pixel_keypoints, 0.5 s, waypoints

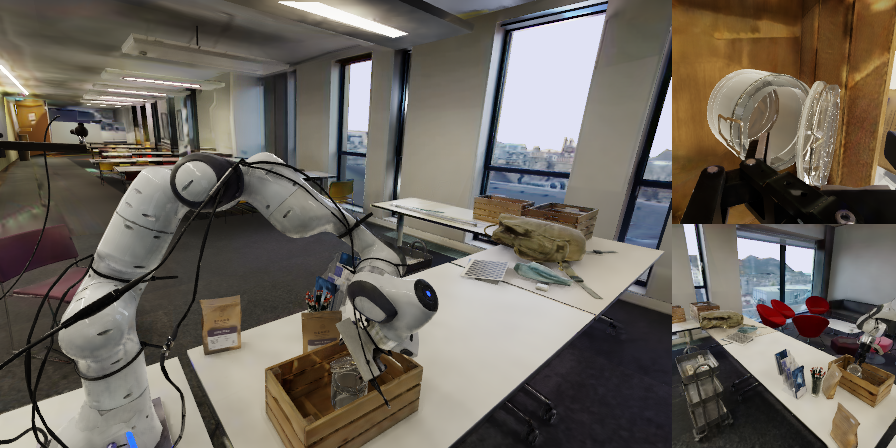R 37 360 865, -42 65 63, -47 -75 46, 88. Camera 717, 3 -97 -26

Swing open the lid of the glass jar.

R533683510523741509502680513
